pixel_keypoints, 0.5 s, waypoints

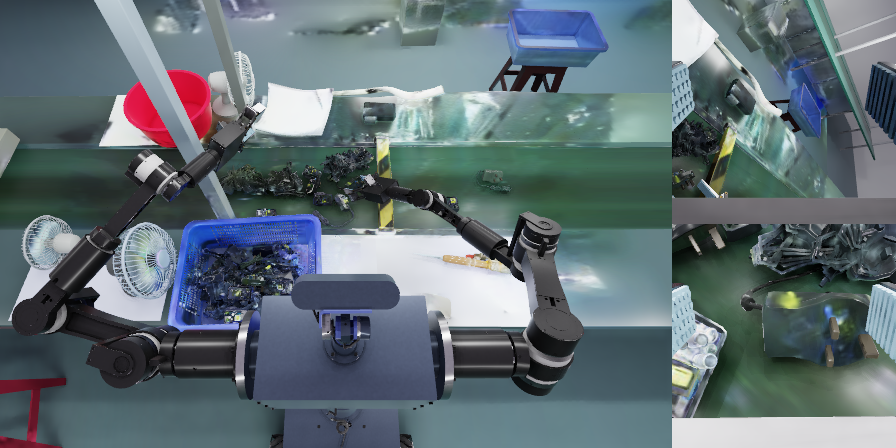R 68 -154 1460, -57 -21 80, 72 -60 35, 81. L -219 -291 1046, 36 -63 69, 46 -52 -71, 82. Camera 1266, -1 -49 -87

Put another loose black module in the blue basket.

R543449517512452514533428514 L398374500428321497416363503
